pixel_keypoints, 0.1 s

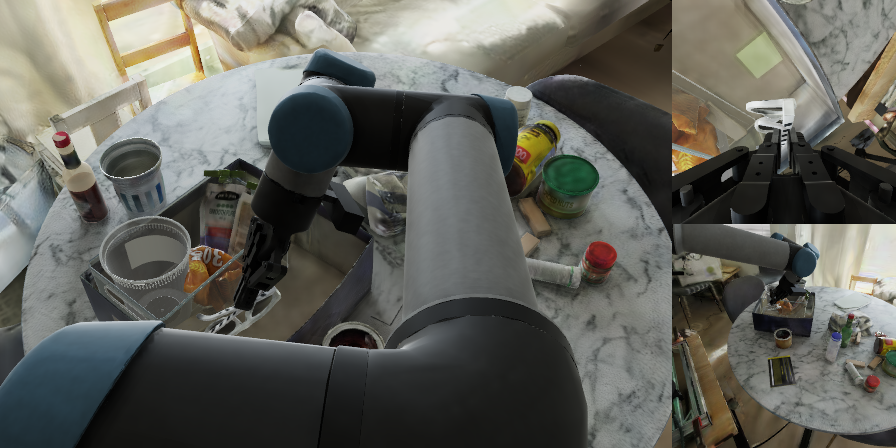R -109 84 774, -40 85 33, 24 45 -86, 7. Camera 806, 0 -65 -76

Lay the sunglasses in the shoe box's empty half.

R450499529413614523415628531
